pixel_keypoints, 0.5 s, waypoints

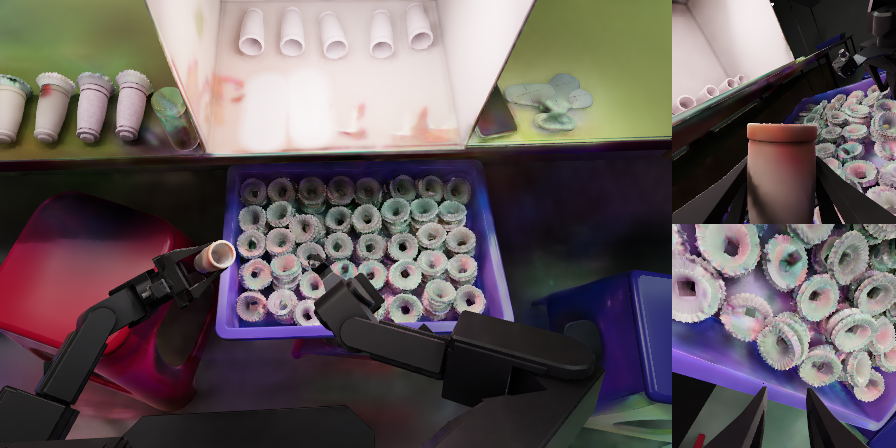R 44 153 890, 23 17 96, 76 -65 -7, 30. L -220 61 859, 87 -48 12, 48 87 7, 47. Camera 750, 3 -42 -91

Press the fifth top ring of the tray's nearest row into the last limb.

R510622525515635522536608519 L320600500383558498377542502
